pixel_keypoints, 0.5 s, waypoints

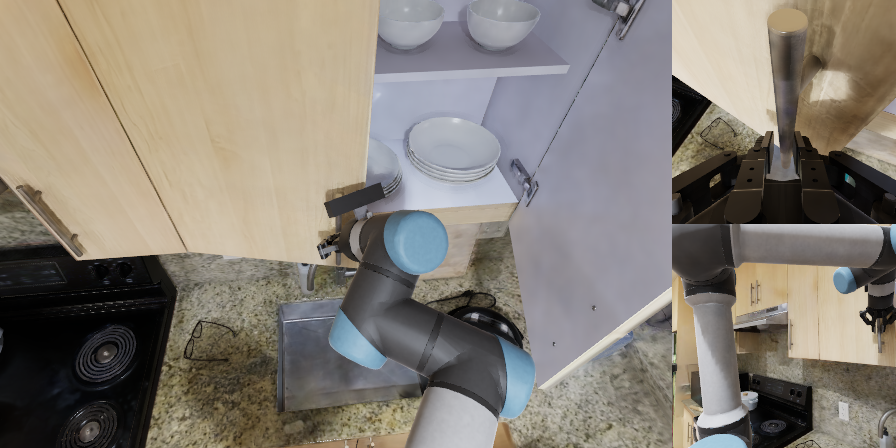R 5 28 700, -32 3 95, 89 -35 31, 18. Camera 1432, 0 -66 -75

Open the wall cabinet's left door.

R515555453486550467508541465
